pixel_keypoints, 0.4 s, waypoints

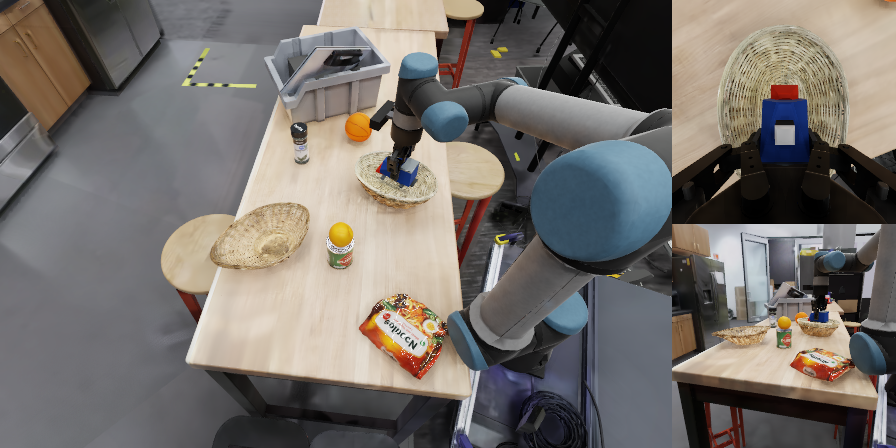R 168 -147 970, 0 60 80, 54 -67 50, 45. Camera 788, 0 -60 -80

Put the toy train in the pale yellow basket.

R569371513560428522564419501
